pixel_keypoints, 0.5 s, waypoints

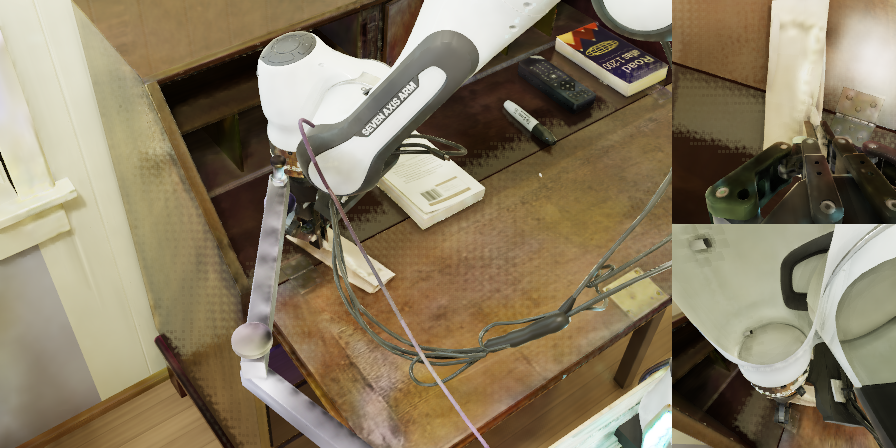R -27 20 1193, 8 66 75, -62 62 -48, 9. Camera 906, 0 -70 -72

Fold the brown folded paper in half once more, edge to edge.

R468441508480515507472527511
